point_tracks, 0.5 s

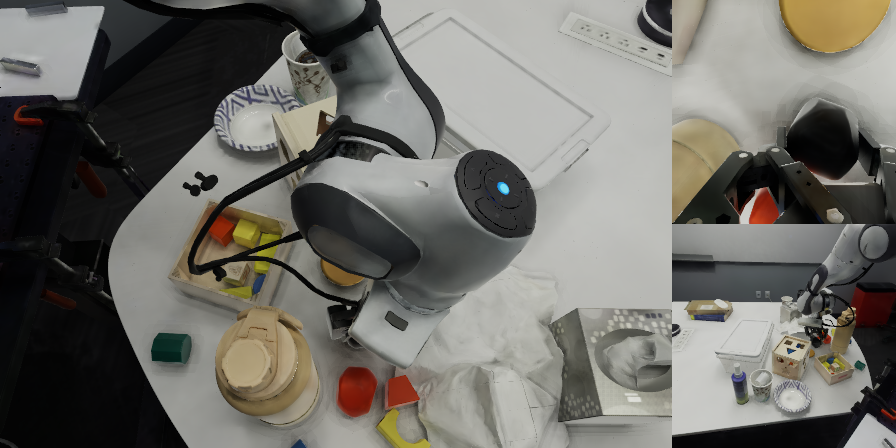R 40 143 588, -21 48 85, 95 -12 30, 58. Camera 612, 0 -46 -89
0: (393.9, 299.4, 0.486)
1: (338.3, 334.0, 0.576)
2: (391.1, 323.1, 0.600)

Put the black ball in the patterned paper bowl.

0: (397.3, 291.0, 0.471)
1: (356.3, 322.9, 0.570)
2: (382.6, 317.6, 0.580)
